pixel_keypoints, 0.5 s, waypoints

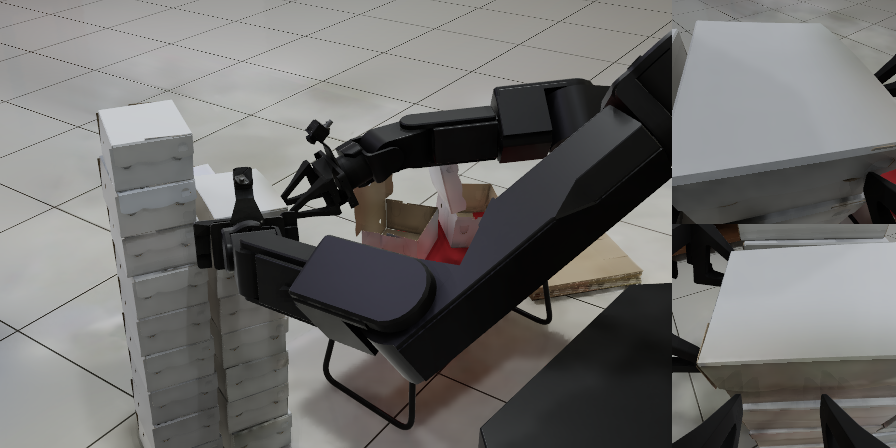R -70 -29 1334, -85 51 -13, -39 -44 81, 43. L -137 14 1271, -19 -14 97, 98 -11 17, 99. Camera 871, -1 -87 -49

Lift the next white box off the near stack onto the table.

R515416496457488494443460498 L429529506462502505380516505
